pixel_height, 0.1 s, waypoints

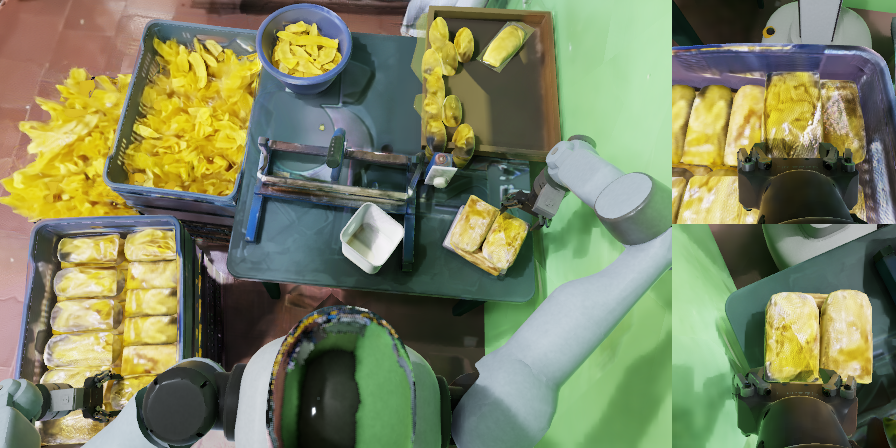R 474 1197 374, -5 99 -11, -87 1 49, 82. L -529 1312 -51, 35 94 3, 10 0 -100, 74. Camera 1297, 1 96 29, 100 -1 0

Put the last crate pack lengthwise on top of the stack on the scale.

R518217127500499501501 L117394025500501500459
